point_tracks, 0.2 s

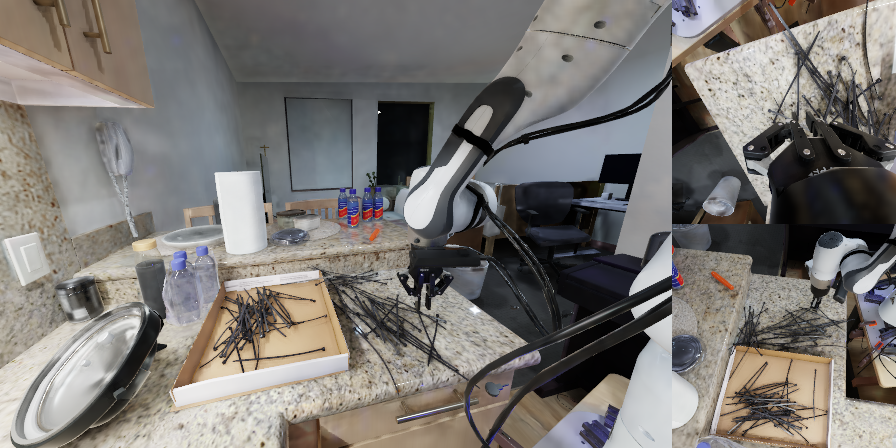R 224 206 599, 3 97 24, -100 2 3, 20. Camera 416, -3 -97 -25
0: (425.7, 260.5, 0.570)
1: (430.7, 303.7, 0.598)
2: (414.8, 303.9, 0.600)

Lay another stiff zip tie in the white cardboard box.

0: (426.4, 261.5, 0.568)
1: (431.2, 304.9, 0.596)
2: (415.2, 305.0, 0.597)
